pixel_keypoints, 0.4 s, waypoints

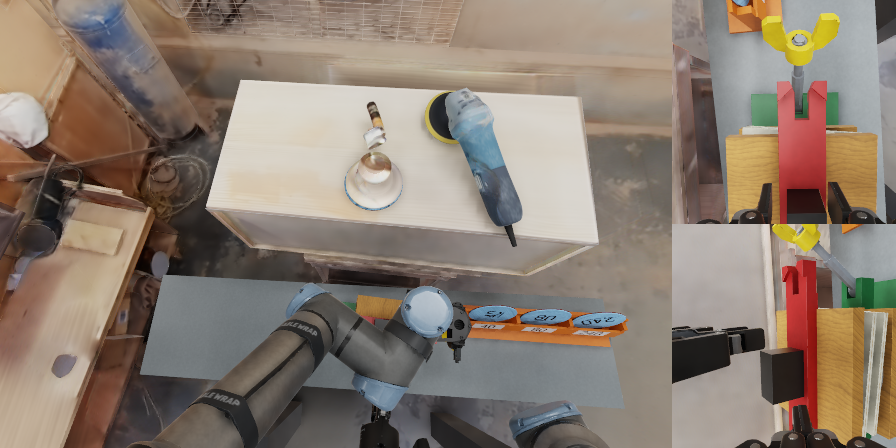R 103 333 776, 15 -62 77, -5 77 63, 0. L 166 237 817, 9 35 93, -14 93 -33, 41. Camera 1770, -3 -35 -94

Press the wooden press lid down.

R544811500547720497546728503 L646671507639701497641656501
